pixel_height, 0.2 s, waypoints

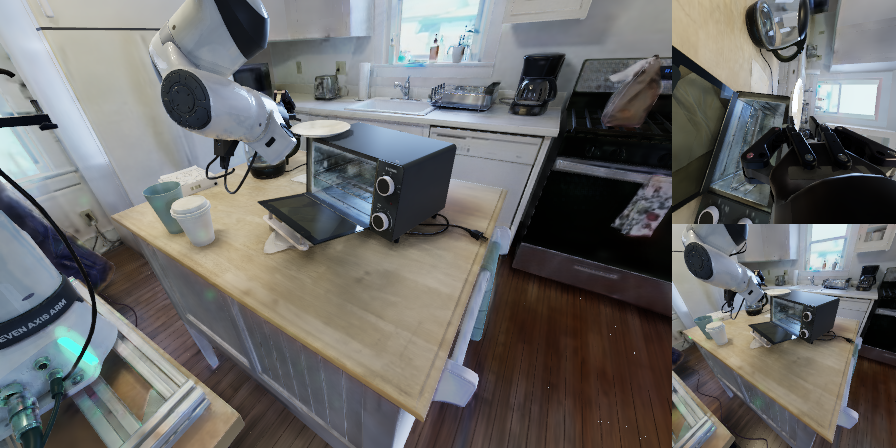R -107 162 690, 25 34 91, 11 -94 32, 32. Camera 420, -2 54 84, 100 5 0

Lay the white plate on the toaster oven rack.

R300132246496503499500
